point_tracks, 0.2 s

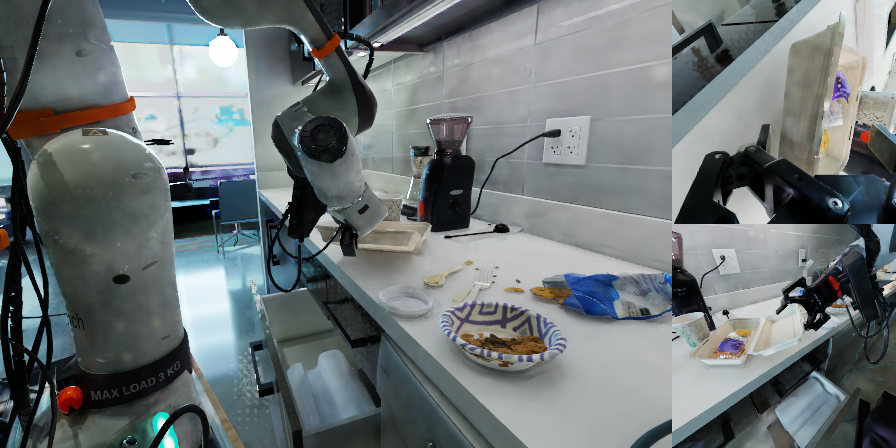R 44 16 792, 18 40 90, 8 -92 39, 82. Camera 290, -4 -97 -24
0: (347.5, 207.7, 0.684)
1: (354.1, 252.7, 0.772)
2: (356.7, 210.9, 0.812)

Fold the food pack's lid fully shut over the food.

0: (354.1, 214.2, 0.701)
1: (359.1, 257.2, 0.790)
2: (361.1, 215.7, 0.830)
